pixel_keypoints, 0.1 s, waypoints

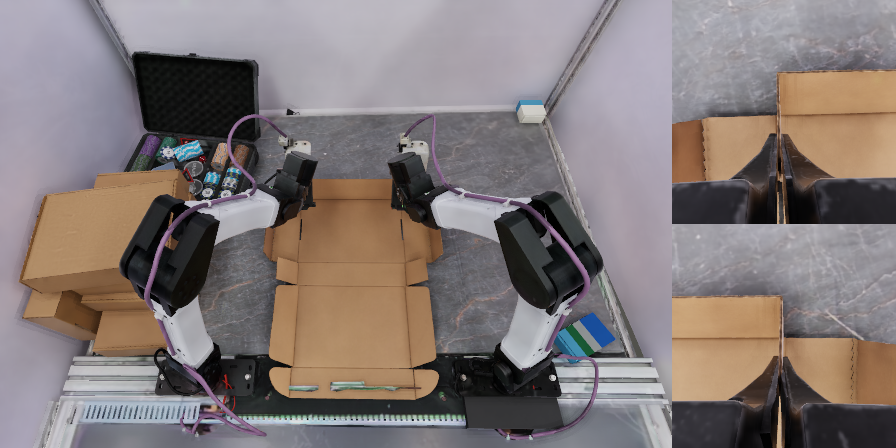R 164 -72 948, 2 -33 94, 100 0 -2, 1. L -88 -73 954, 2 -32 95, 100 0 -2, 1. Camera 852, -3 -49 -87

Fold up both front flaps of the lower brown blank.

R572477502563435483569436483 L462476509469434490464435490
